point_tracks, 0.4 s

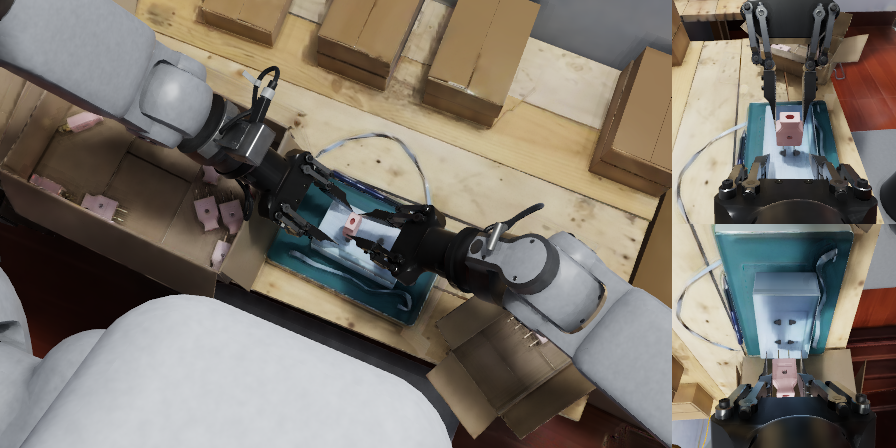R 28 4 1169, -64 -19 75, -46 87 -17, 26. L 5 0 1208, 63 45 63, -46 87 -17, 43. Camera 1256, 0 -19 -98
0: (429.4, 248.4, 1.079)
1: (367.6, 210.5, 1.173)
2: (350.1, 244.0, 1.165)
10: (275.7, 177.5, 1.132)
11: (328.1, 246.5, 1.203)
12: (351.4, 202.2, 1.213)

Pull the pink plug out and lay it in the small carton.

0: (428.2, 253.1, 1.089)
1: (361.6, 223.9, 1.180)
2: (354.1, 238.2, 1.176)
10: (275.2, 179.8, 1.138)
11: (327.1, 248.6, 1.209)
12: (350.7, 203.9, 1.220)
